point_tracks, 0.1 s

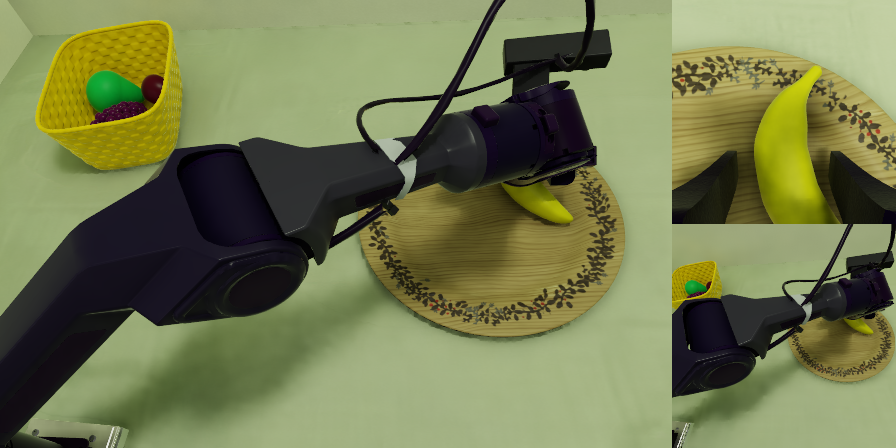R 213 -69 594, 23 1 97, 97 0 -23, 61. Camera 511, -11 -54 -83
0: (527.0, 151.7, 0.478)
1: (477.2, 168.0, 0.604)
2: (548.1, 166.2, 0.585)

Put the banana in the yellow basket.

0: (526.4, 147.9, 0.480)
1: (496.4, 163.6, 0.601)
2: (529.7, 162.8, 0.592)
